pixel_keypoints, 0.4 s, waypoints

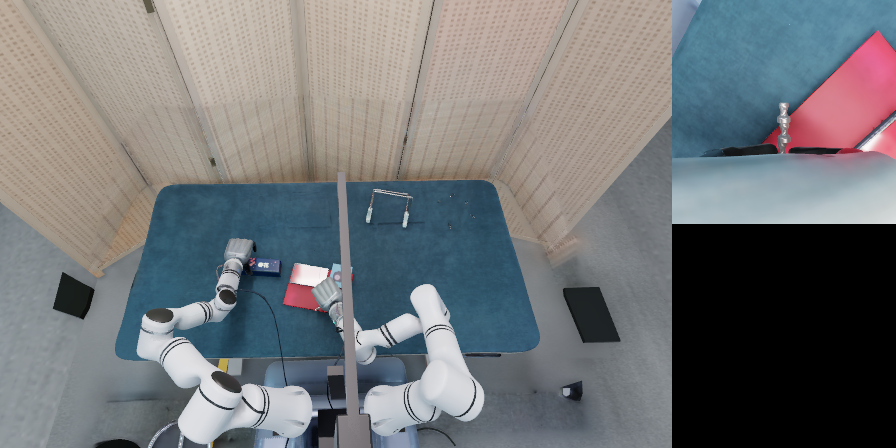R -34 267 1291, -15 60 79, -57 -70 43, 9, tips -12 99 105, -33 115 132, -34 87 88, -48 86 75, -63 84 62. L -297 134 1369, 34 51 79, 6 -85 52, 80, tips 12 84 129, 28 154 138, 35 91 91, 42 91 65, 60 93 55. Camera 1300, 1 -52 -85

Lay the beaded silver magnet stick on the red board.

R475584516473614516471607512t500500500 L399533500419540498414574502t500500500i500500500
